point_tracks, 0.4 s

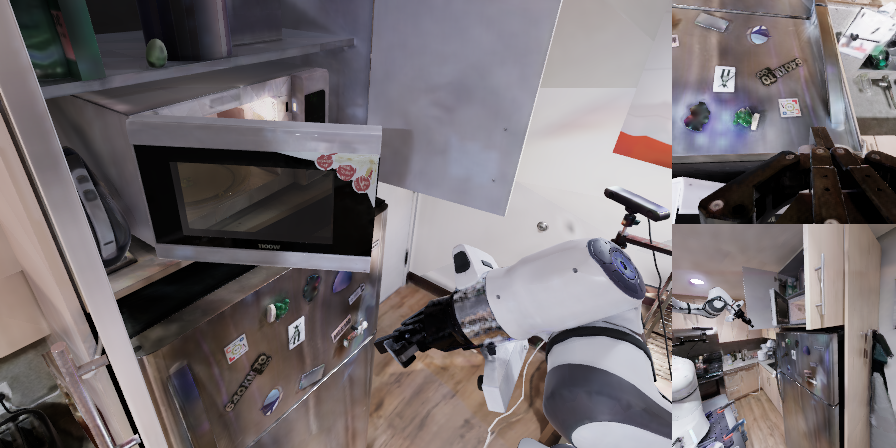R 74 186 650, -61 42 67, -56 38 -74, 0. Camera 512, 0 -85 -52
0: (444.8, 324.7, 0.569)
1: (386.9, 341.0, 0.657)
2: (380.8, 348.6, 0.642)

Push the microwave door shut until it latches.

0: (465.3, 269.0, 0.546)
1: (396.0, 267.7, 0.638)
2: (388.8, 274.1, 0.625)
